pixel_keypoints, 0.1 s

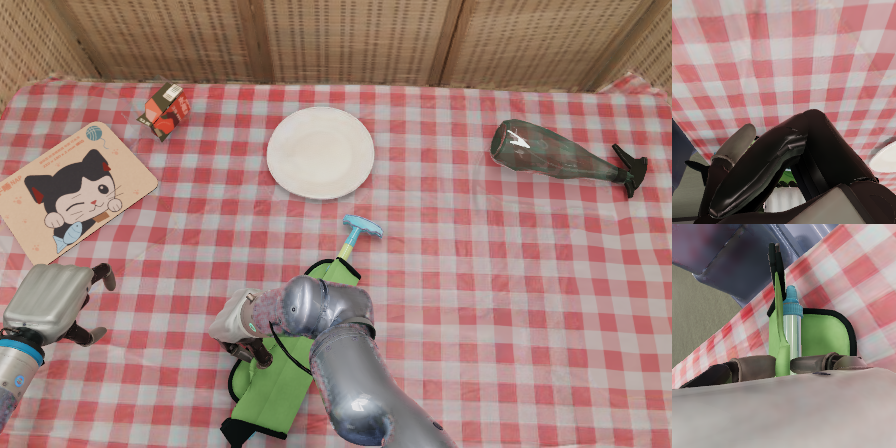R -117 209 747, 19 87 45, -76 -16 63, 8, tips -3 97 105, -20 109 138, -26 79 95, -37 81 73, -56 79 71. L -337 122 721, 40 32 86, 9 -95 31, 53, tips 16 85 125, 31 131 140, 29 79 81, 42 79 67, 57 78 57. Camera 861, 3 -36 -93

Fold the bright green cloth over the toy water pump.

R397610507424708511416701504t500500500 L193601500275586501264666499t500501499i500500500
